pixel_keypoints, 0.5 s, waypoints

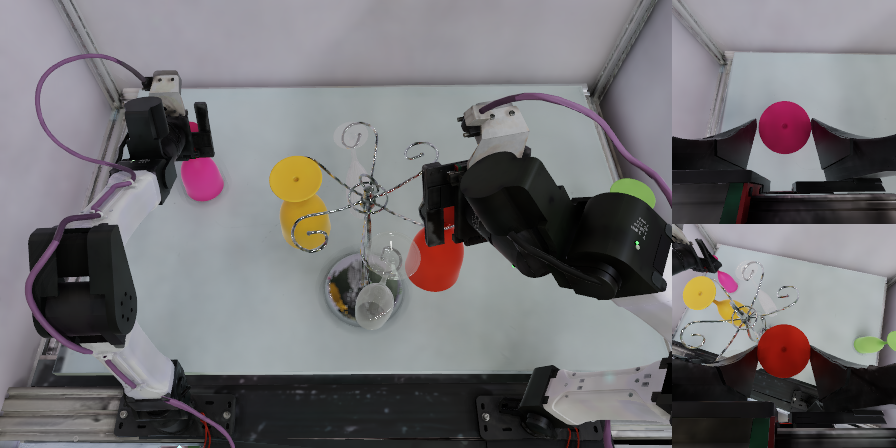R 149 -28 676, -25 -44 86, 96 -20 17, 74. L -292 -170 1018, -2 -54 84, 100 -4 0, 84. Camera 941, -3 -51 -86

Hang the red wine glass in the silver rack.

R657510530589461532626449524 L334410500375367500323370500
